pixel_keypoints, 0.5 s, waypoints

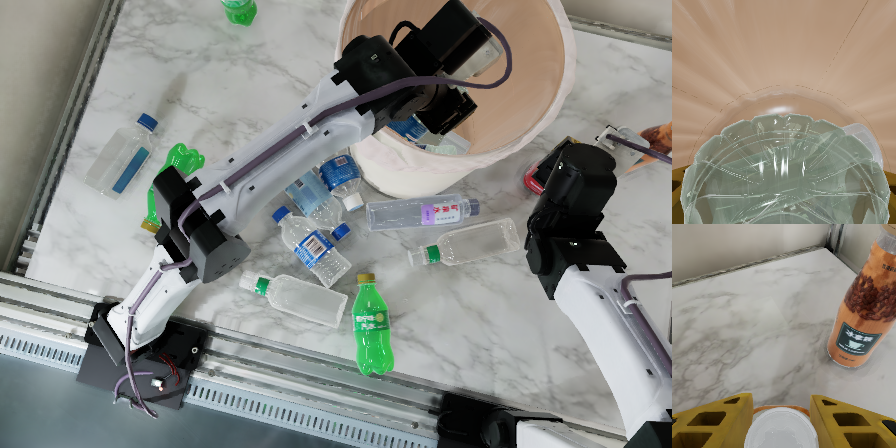R 380 -106 659, 56 -58 58, 77 63 -11, 28. L 159 -198 644, 46 -23 86, 60 79 -11, 60. Camera 759, 0 -16 -99

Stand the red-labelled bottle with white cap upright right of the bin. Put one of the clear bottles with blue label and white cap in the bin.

R727461500735385499757409500 L584296503623329502592274501
